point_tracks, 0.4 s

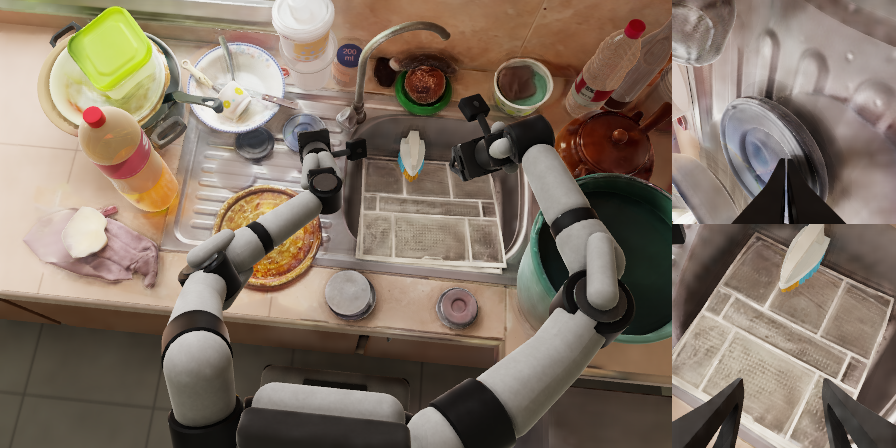R 249 -119 1157, -27 7 96, 91 -30 28, 49. L -54 -183 1351, -13 -39 91, 9 91 41, 1. Camera 1225, 0 -33 -94
0: (497.9, 150.9, 1.042)
1: (449.5, 167.6, 1.147)
2: (480.0, 157.8, 1.167)
10: (317.5, 158.7, 1.242)
11: (312.6, 147.5, 1.355)
12: (311.7, 138.5, 1.347)

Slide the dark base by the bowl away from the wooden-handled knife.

0: (498.0, 150.8, 1.042)
1: (449.4, 167.6, 1.147)
2: (480.2, 157.6, 1.167)
10: (325.9, 173.6, 1.236)
11: (320.2, 162.6, 1.351)
12: (319.2, 153.2, 1.342)
